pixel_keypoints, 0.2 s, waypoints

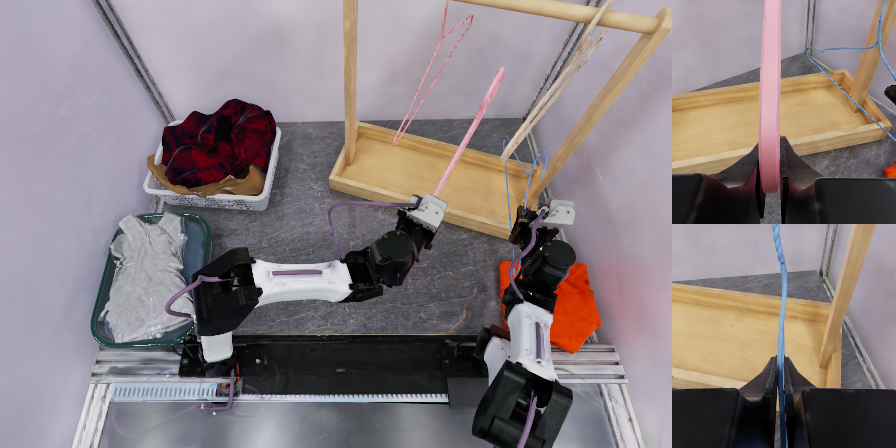R 426 -32 885, 14 -87 48, 99 11 -10, 4. L 196 -36 816, 52 -77 37, 85 46 -23, 7. Camera 967, -4 -49 -87

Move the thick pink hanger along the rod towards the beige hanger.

R691550500682478500689480501 L569524407601455417591448416
